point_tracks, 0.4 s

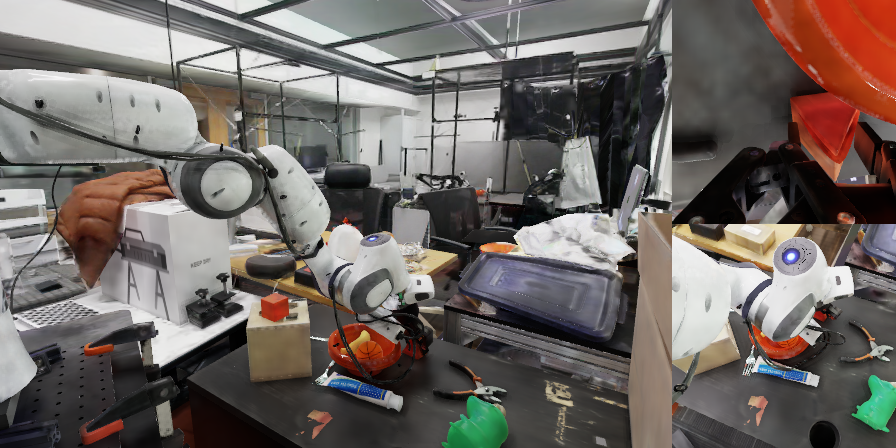R 211 318 926, 35 84 41, -56 -17 81, 46. Camera 525, -2 -98 -21
0: (404.4, 312.3, 0.877)
1: (426.7, 351.9, 0.900)
2: (407.9, 340.8, 0.953)

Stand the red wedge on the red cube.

0: (395.4, 275.4, 0.850)
1: (412.6, 314.3, 0.889)
2: (405.2, 310.7, 0.909)
